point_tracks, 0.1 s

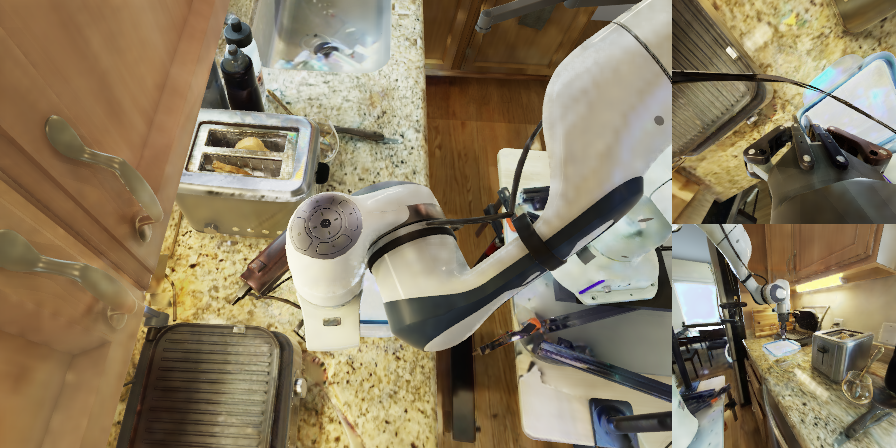R -10 153 710, 0 45 89, 66 -66 34, 16. Camera 828, 0 -46 -89
0: (329.5, 294.6, 0.603)
1: (322.7, 325.1, 0.704)
2: (337.4, 308.9, 0.716)

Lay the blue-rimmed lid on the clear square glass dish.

0: (328.2, 295.9, 0.620)
1: (325.0, 321.9, 0.724)
2: (332.9, 313.2, 0.731)
